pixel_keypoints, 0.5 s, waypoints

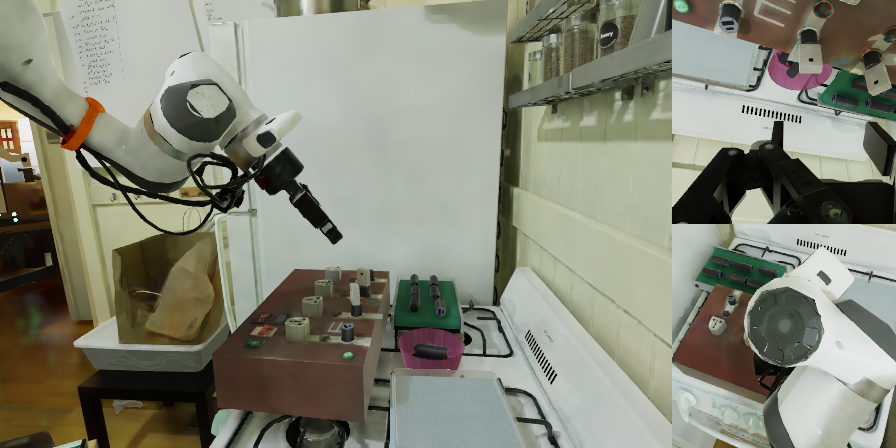R -5 16 681, 64 73 23, -14 -19 97, 61. Camera 420, -4 -98 -20

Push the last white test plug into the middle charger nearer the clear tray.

R446432494496521499490507492
